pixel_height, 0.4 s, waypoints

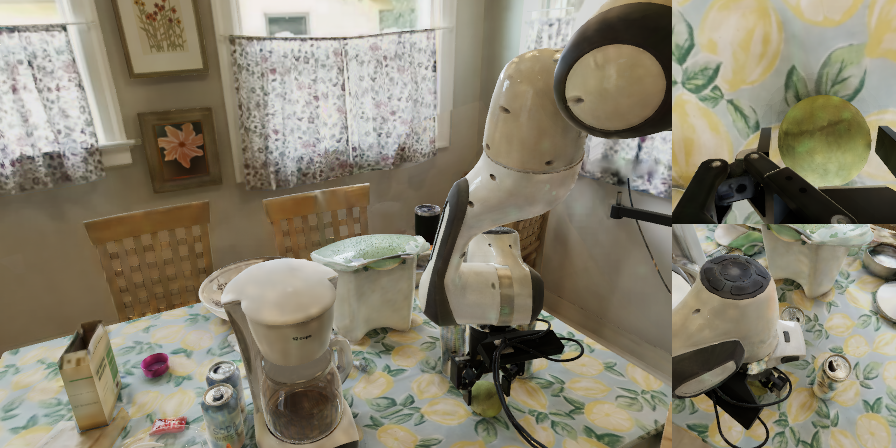R 253 637 661, 0 100 -5, -97 -1 -23, 78. Camera 679, -2 36 93, 100 6 0

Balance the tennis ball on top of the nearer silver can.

R486398037500500499471
